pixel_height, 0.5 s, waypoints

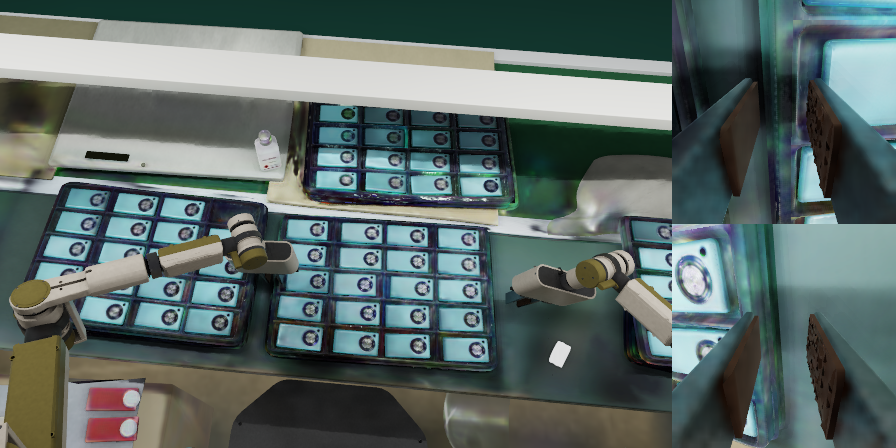R 435 1190 371, -34 94 6, 93 35 -12, 24. L -140 1213 434, 12 99 -1, 99 -12 -8, 24. Camera 1261, 1 90 43, 100 -1 0

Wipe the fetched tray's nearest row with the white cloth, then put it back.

R565346057488541471527 L272273071500499500498
